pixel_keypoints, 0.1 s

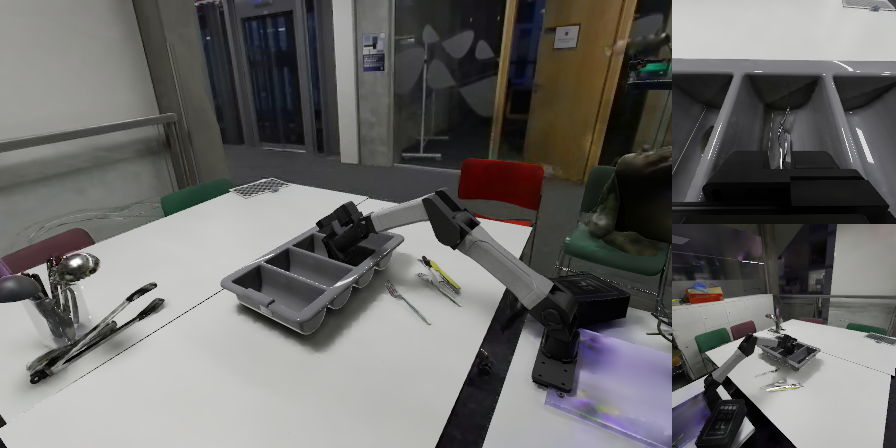R -11 141 1197, -57 45 68, 59 -36 73, 3. Camera 646, -5 -91 -41

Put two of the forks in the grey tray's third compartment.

R519540498494567492501559504
